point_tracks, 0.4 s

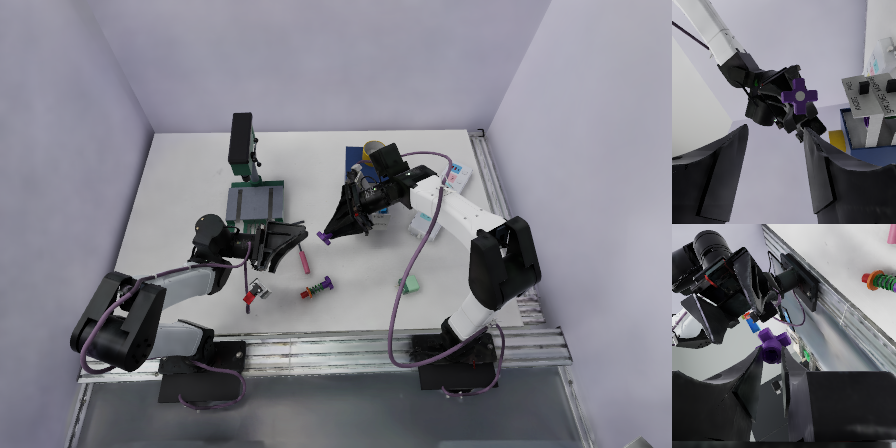R -10 13 838, -88 37 29, 47 55 69, 18. L -80 24 813, 99 8 -7, 5 24 97, 55. Camera 954, 1 -51 -86
0: (379.7, 209.3, 0.802)
1: (327.5, 225.0, 0.824)
2: (335.5, 234.1, 0.851)
10: (247.0, 230.5, 0.822)
11: (302.3, 238.4, 0.850)
12: (297.5, 231.2, 0.777)

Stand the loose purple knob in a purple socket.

0: (379.4, 204.2, 0.791)
1: (327.2, 221.6, 0.810)
2: (330.9, 226.5, 0.825)
10: (247.1, 230.6, 0.822)
11: (302.4, 238.4, 0.851)
12: (297.5, 231.2, 0.777)
